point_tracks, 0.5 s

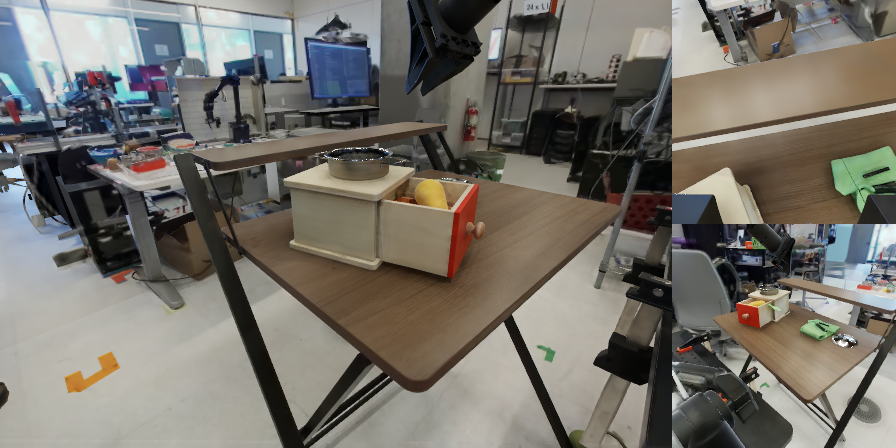R 129 -212 508, -46 28 84, 86 -12 50, 30. Camera 234, -3 -92 -39
0: (484.0, 26.1, 0.407)
1: (407.3, 86.0, 0.496)
2: (430.7, 88.9, 0.521)

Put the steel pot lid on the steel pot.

0: (508.1, 28.5, 0.438)
1: (432.1, 85.7, 0.526)
2: (452.6, 87.3, 0.552)
